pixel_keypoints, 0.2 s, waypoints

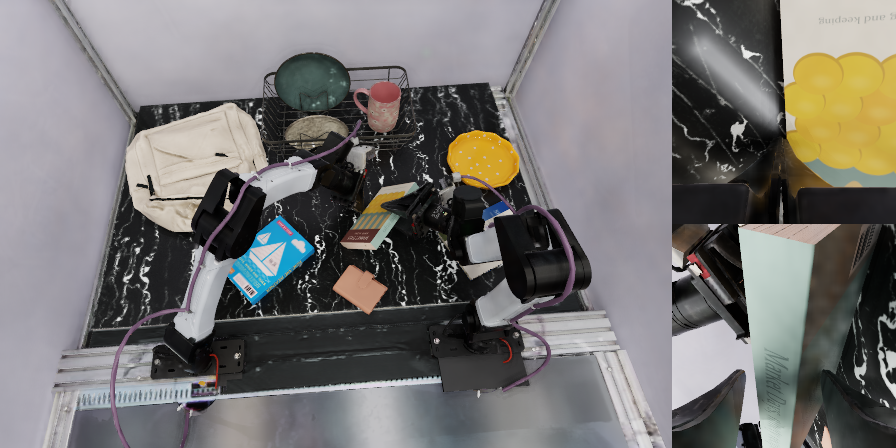R 131 -28 976, -73 -37 58, 31 58 75, 53. L 66 -44 1065, 63 23 74, 69 26 -67, 0. Camera 932, -2 -48 -88

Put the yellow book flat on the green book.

R593513516553489554555497509 L502462495535485492527481497
